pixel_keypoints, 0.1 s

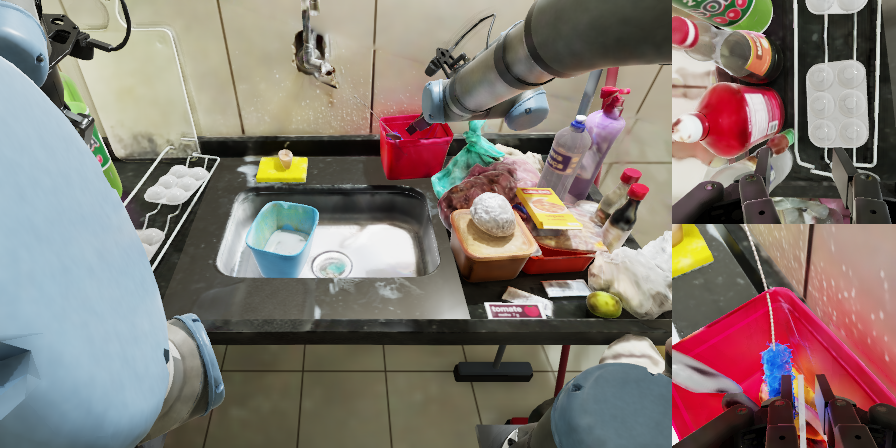R 189 -235 991, -54 35 76, 51 -58 63, 18. L -425 -109 618, -26 55 80, 95 30 11, 45. Camera 613, -2 -73 -68

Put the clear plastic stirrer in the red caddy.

R616307489575357488582345493 L196298500242402500203384500
